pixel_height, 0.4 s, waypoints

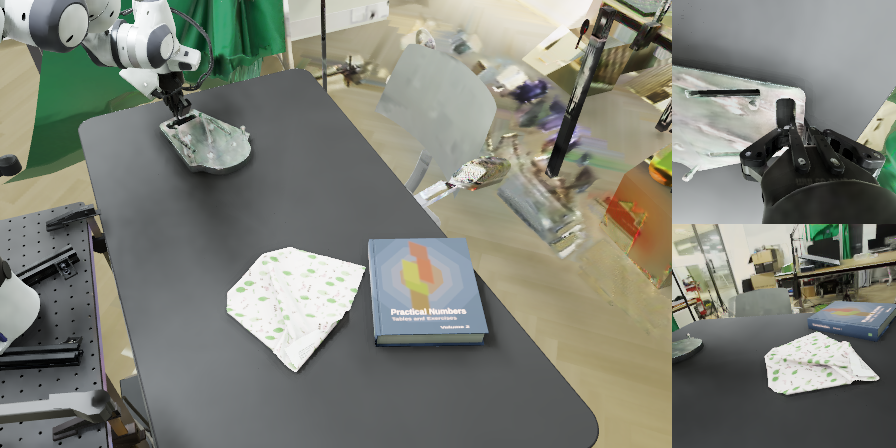R -430 895 1253, 0 100 2, -68 -1 73, 16. Camera 909, 0 72 69, 100 0 0

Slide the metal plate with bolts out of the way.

R171109016498503502485
